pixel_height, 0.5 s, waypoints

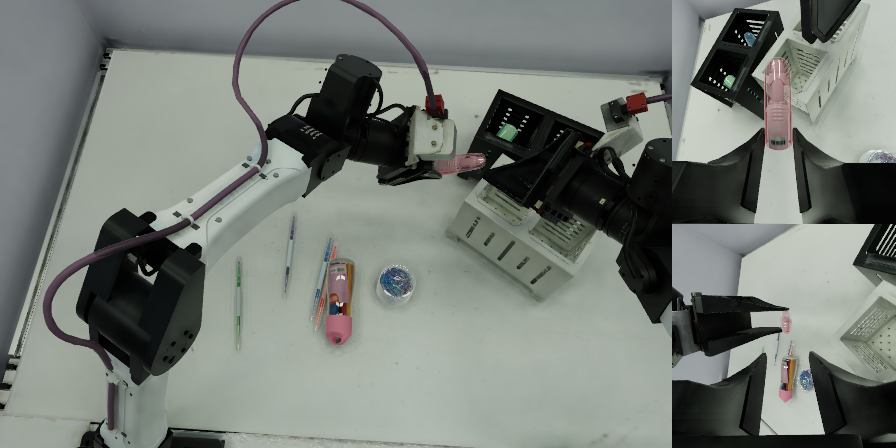R 228 605 338, -55 37 75, 67 73 13, 45. L 151 653 386, 93 36 1, -8 25 -97, 27. Camera 845, 1 91 41, 100 -1 0

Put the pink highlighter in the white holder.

R502173238501501500501 L438161195501499500473
